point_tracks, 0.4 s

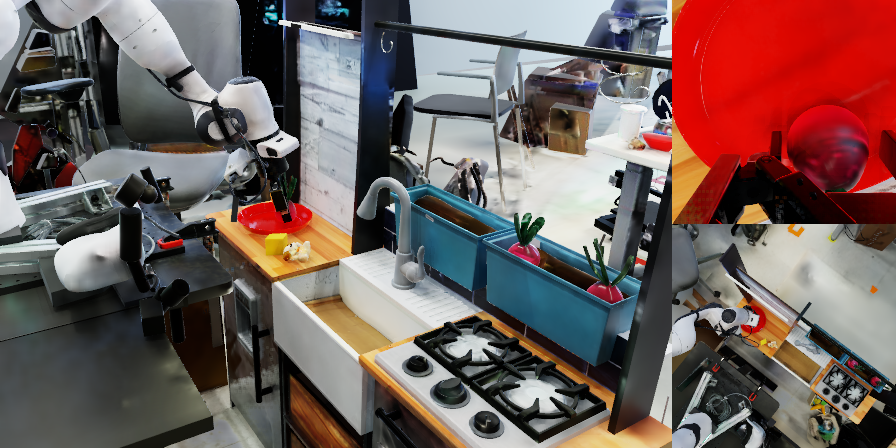R -119 -25 1600, 26 86 45, -7 -45 89, 72. Camera 735, 0 -92 -39
0: (272.9, 170.0, 1.546)
1: (287.7, 222.0, 1.559)
2: (287.7, 205.9, 1.641)

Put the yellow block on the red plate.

0: (259.8, 134.8, 1.493)
1: (275.2, 188.9, 1.506)
2: (275.7, 174.0, 1.587)
